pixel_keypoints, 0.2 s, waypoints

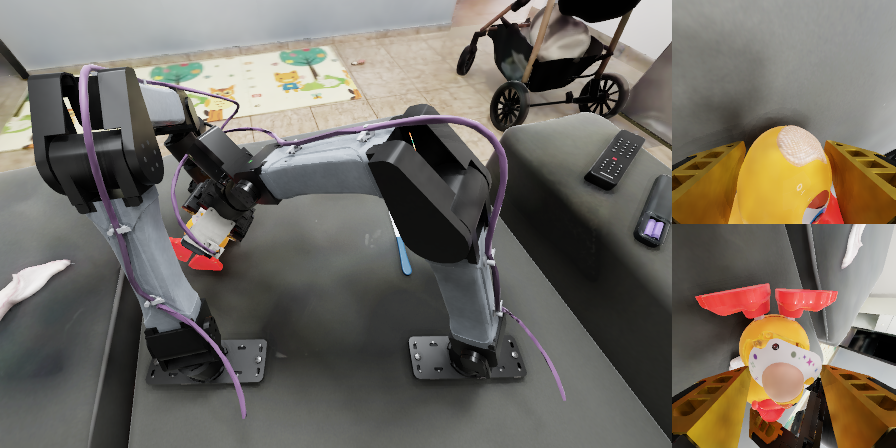R -253 -5 583, -66 32 68, -71 -56 -43, 66. L -249 -44 685, 31 65 69, 95 -14 -29, 76. Camera 570, 1 -58 -81

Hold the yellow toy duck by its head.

R403460490396511490360479497 L365413499413466501382476498
